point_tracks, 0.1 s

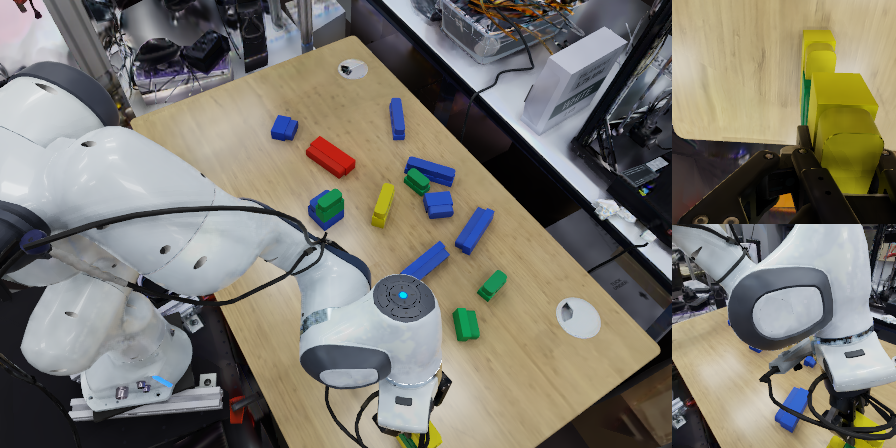R 130 327 774, 15 71 69, 84 -46 29, 32. Camera 978, 0 -53 -85
0: (411.8, 388.5, 0.691)
1: (402.2, 431.8, 0.766)
2: (427.0, 413.4, 0.781)

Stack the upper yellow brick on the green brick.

0: (415.8, 395.4, 0.699)
1: (413.5, 432.1, 0.779)
2: (422.9, 424.9, 0.785)
